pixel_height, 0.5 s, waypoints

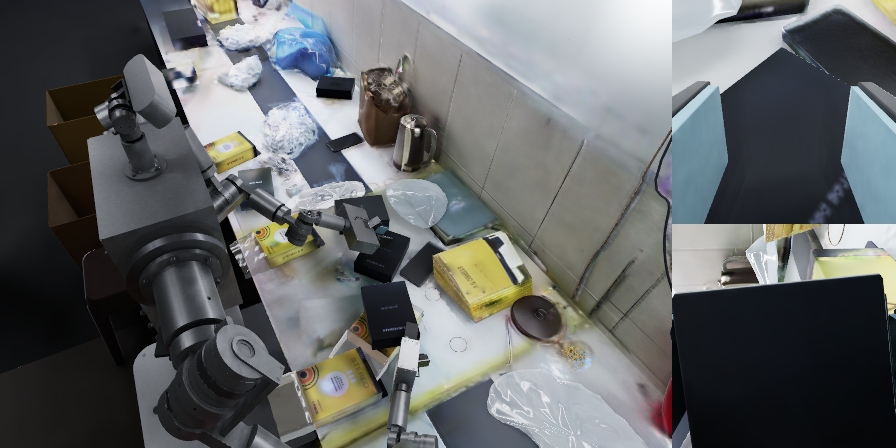R 184 1013 539, 24 15 96, -4 99 -15, 61. L 147 1015 884, 82 54 21, 25 0 -97, 40. Camera 1106, 0 74 68, 100 1 0

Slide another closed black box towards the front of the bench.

R410341090500500500521 L385235091500500500499
